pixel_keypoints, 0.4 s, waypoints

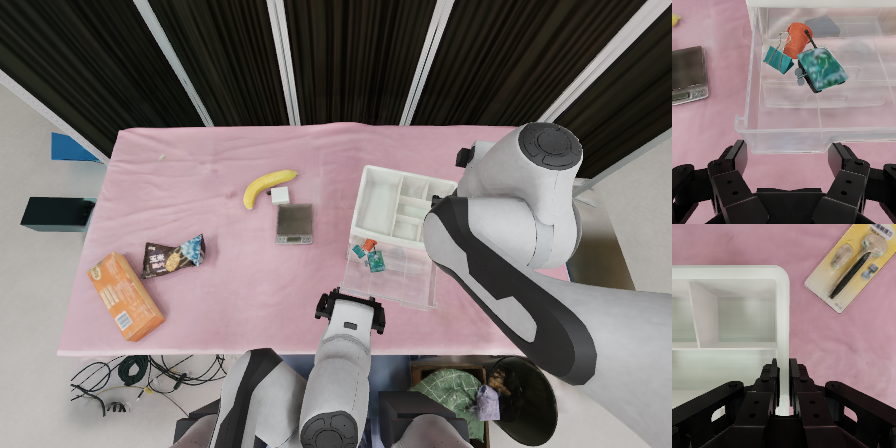R 253 -16 664, 3 23 97, 97 21 -8, 7. L 39 161 669, 14 -28 95, 97 21 -8, 65. Camera 839, 0 -36 -93

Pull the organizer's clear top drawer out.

R638464503610487502620490503 L511658509533619510501606509
